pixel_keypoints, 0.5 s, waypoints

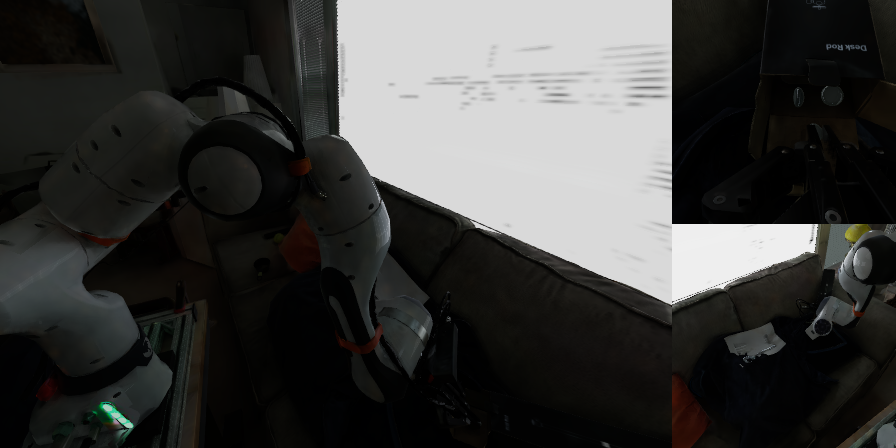R 285 412 571, 73 68 -2, -39 39 -83, 9. Camera 969, -2 -89 -46

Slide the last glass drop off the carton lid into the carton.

R598741489642790485642807494
